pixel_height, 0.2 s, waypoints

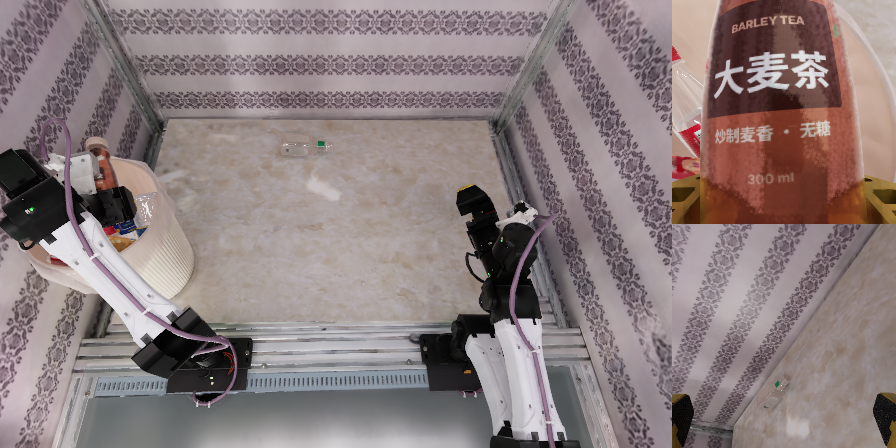R 311 687 446, -8 18 98, 51 85 -11, 93. L -420 610 377, -16 79 59, 95 -2 30, 54. Camera 950, 2 87 49, 100 -2 0

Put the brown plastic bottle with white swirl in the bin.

R472203263 L107208349506503504539
